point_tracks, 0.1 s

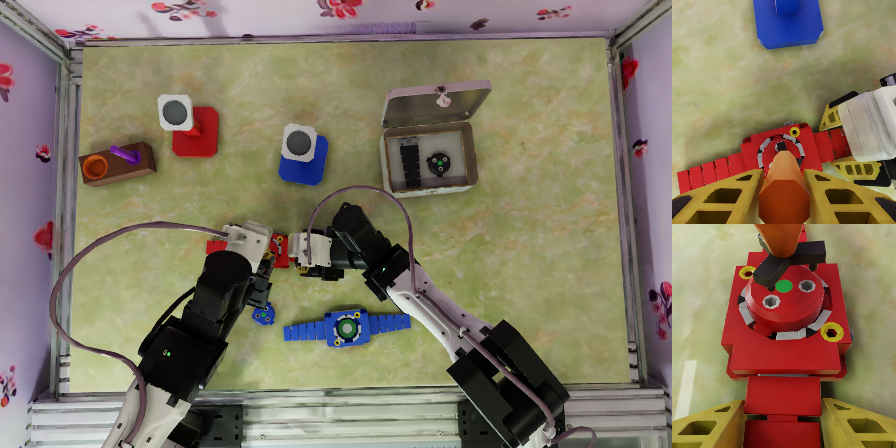R -71 58 847, -80 3 60, 4 -99 12, 35. L -132 47 710, 19 -48 86, 95 32 -3, 18. Camera 862, 0 -9 -100
0: (350.2, 253.7, 0.775)
1: (299.8, 267.2, 0.844)
2: (301.3, 239.4, 0.850)
10: (227.5, 297.1, 0.607)
11: (267.4, 255.7, 0.709)
12: (246.1, 248.5, 0.710)

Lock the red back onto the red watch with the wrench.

0: (350.1, 253.7, 0.775)
1: (300.0, 263.4, 0.845)
2: (301.1, 243.1, 0.849)
10: (229.0, 296.3, 0.612)
11: (264.1, 255.0, 0.716)
12: (251.1, 250.6, 0.717)
